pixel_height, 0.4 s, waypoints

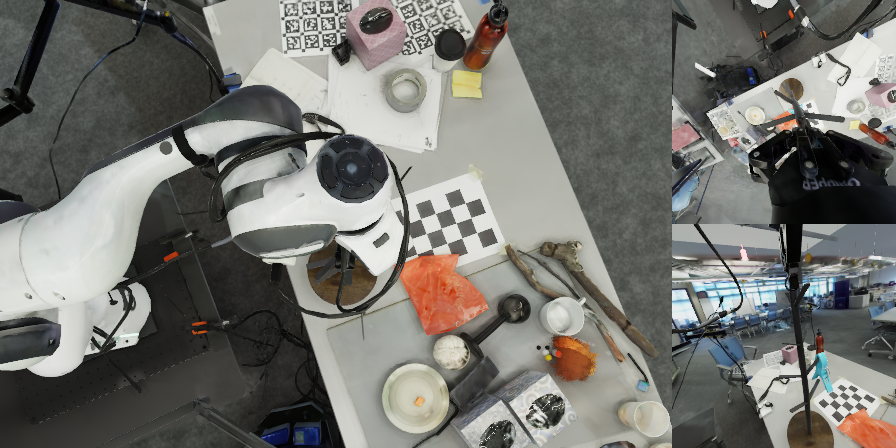R 11 884 134, 0 100 -4, 9 4 100, 5. Camera 1465, -1 99 17, 100 1 0

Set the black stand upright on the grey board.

R358307585501444497495
